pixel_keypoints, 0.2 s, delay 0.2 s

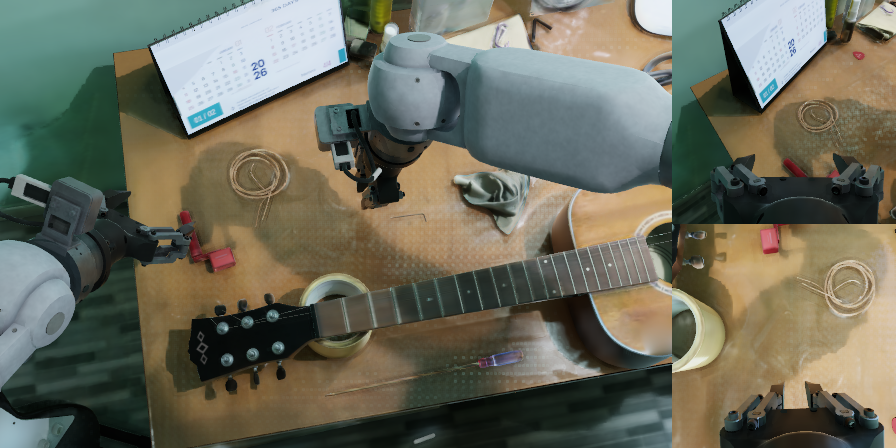R 35 -34 1099, -15 33 93, -20 -93 29, 24. L -210 -17 1025, 26 -27 92, 90 41 -14, 89. Camera 1092, 0 -32 -95

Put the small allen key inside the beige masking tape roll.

R569414498568492499556443501 L276522500368507500285450500
